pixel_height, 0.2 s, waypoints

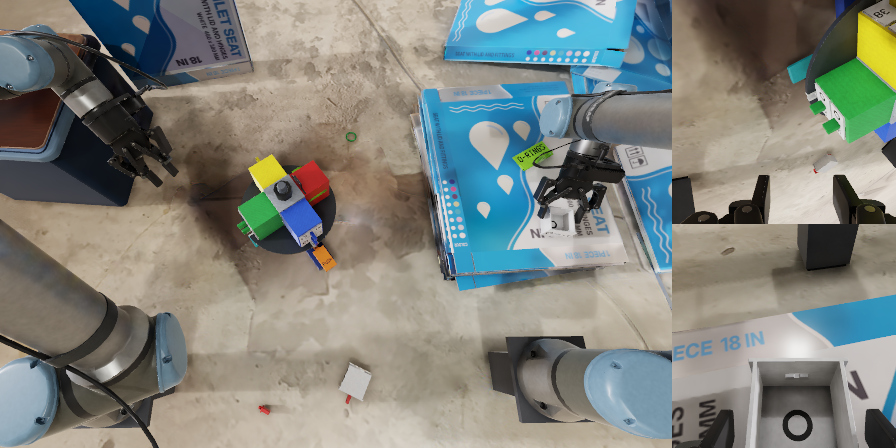R 576 803 292, -9 71 -69, -99 2 15, 85. L -375 683 349, 52 70 -49, 86 -40 33, 45. Camera 945, 1 94 33, 100 -1 0

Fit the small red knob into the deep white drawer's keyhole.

R558220142499500499459 L165177261500500500501
